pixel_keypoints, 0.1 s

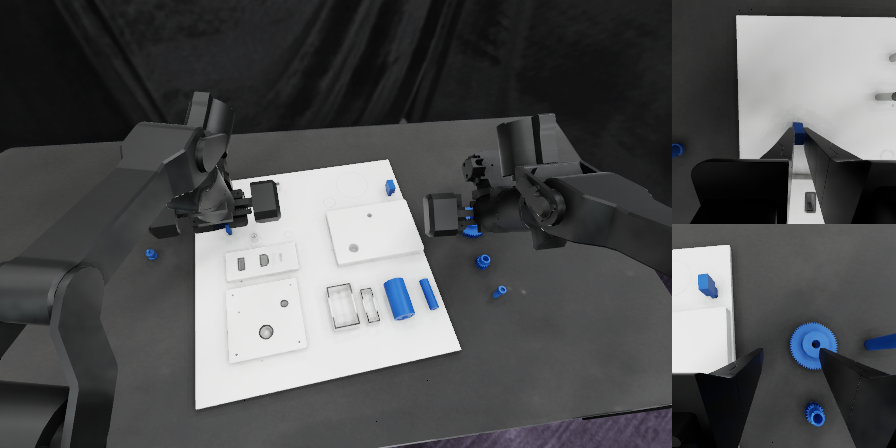R 218 -16 578, -7 1 100, 100 -6 7, 51. L -186 -1 587, -9 30 95, 98 -16 14, 6. Camera 537, 4 -53 -85

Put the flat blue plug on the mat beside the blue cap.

R670481500608488500651484500 L372457491396495492384498494
